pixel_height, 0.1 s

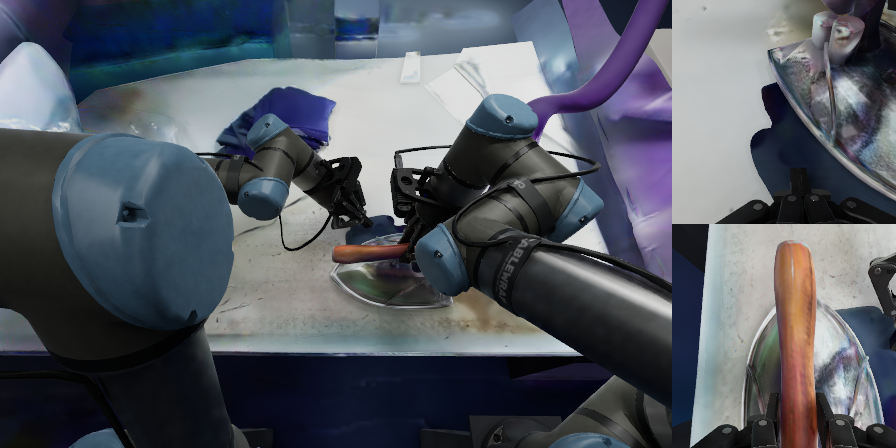R 111 637 284, -32 94 -16, -1 17 99, 31. L 46 729 396, 63 74 -23, -34 0 -94, 0. Camera 747, -3 88 48, 100 3 0

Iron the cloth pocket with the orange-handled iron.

R405251108500500500469
